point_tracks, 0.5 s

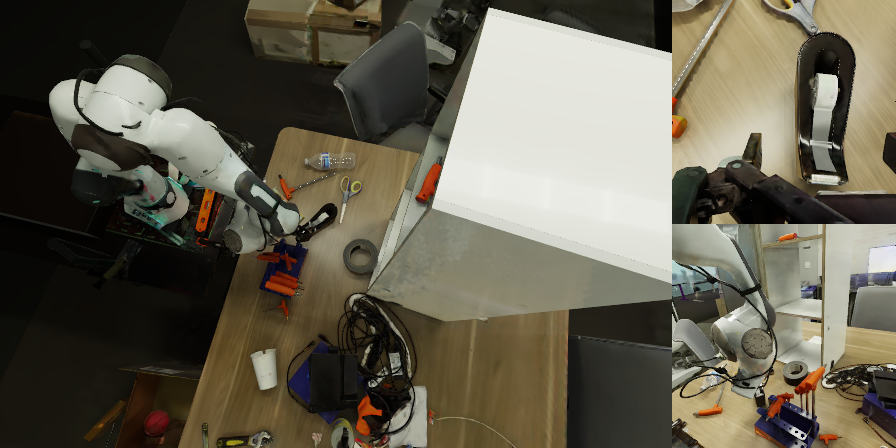R -116 -13 1207, 47 -18 87, 70 67 -24, 82. Camera 1271, 0 -30 -95
0: (282.8, 226.7, 1.103)
1: (293.5, 210.8, 1.219)
2: (313.2, 230.2, 1.195)

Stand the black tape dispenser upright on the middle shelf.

0: (288.2, 227.8, 1.124)
1: (300.0, 212.3, 1.239)
2: (317.5, 233.2, 1.214)
